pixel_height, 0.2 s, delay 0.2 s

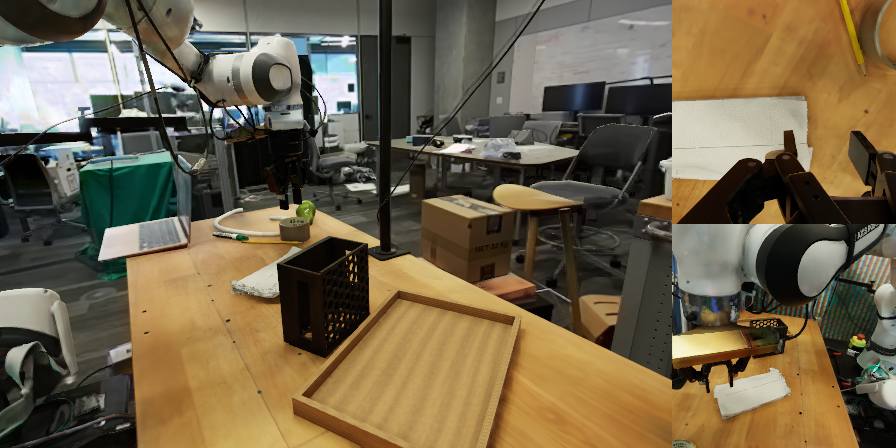R -115 217 860, 0 100 0, 54 0 84, 43. Camera 353, -1 30 95, 100 5 0

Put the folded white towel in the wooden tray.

R299232065500496500501
